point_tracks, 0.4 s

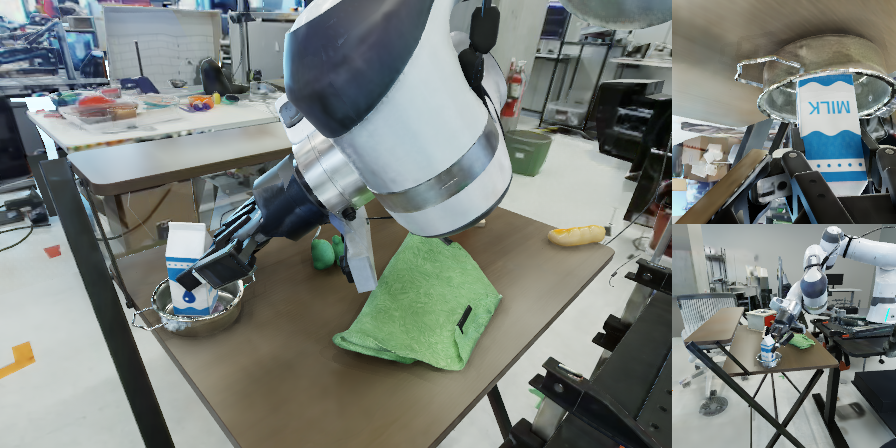R -151 49 441, -80 54 28, -2 45 -89, 39. Camera 312, 5 -89 -46
0: (280.3, 208.5, 0.407)
1: (205.2, 254.7, 0.467)
2: (187.5, 284.5, 0.415)

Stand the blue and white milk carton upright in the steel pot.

0: (283.1, 210.9, 0.407)
1: (208.6, 257.5, 0.468)
2: (191.6, 287.9, 0.415)
